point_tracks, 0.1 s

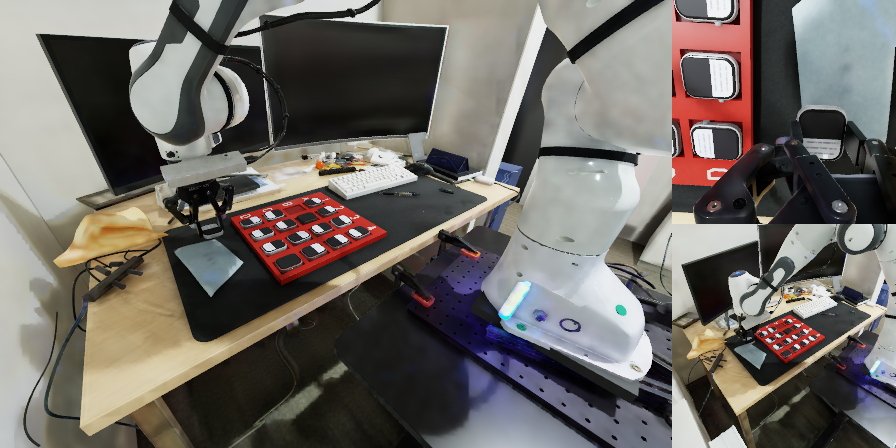R -285 9 595, 0 85 52, -77 33 -54, 41. Camera 368, 1 -86 -52
0: (195.8, 178.0, 0.532)
1: (224.1, 223.5, 0.611)
2: (196.3, 232.6, 0.578)

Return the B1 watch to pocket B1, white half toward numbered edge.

0: (220.0, 167.1, 0.549)
1: (242.2, 215.0, 0.619)
2: (220.4, 219.1, 0.602)
